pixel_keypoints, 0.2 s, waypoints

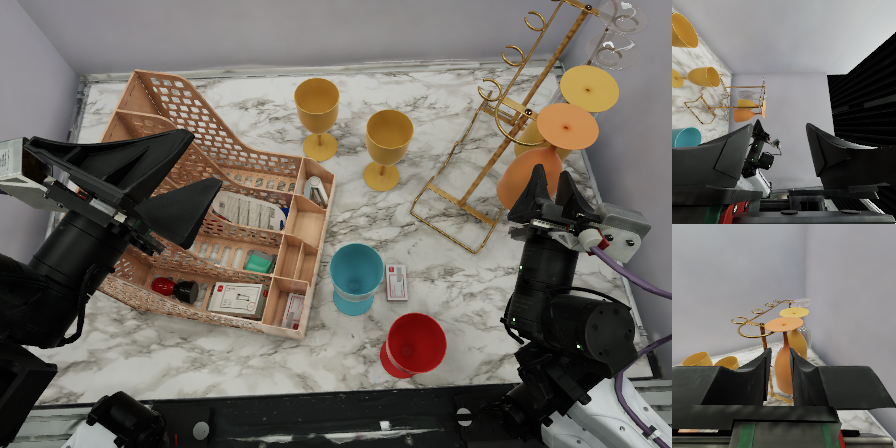R 274 -58 542, 26 -96 8, 97 25 -5, 26. L -140 -56 409, 46 -83 30, -2 -36 -93, 87. Camera 797, -1 -40 -92

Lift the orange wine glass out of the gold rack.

R699567524694426528726434526 L275576500331365494372450505
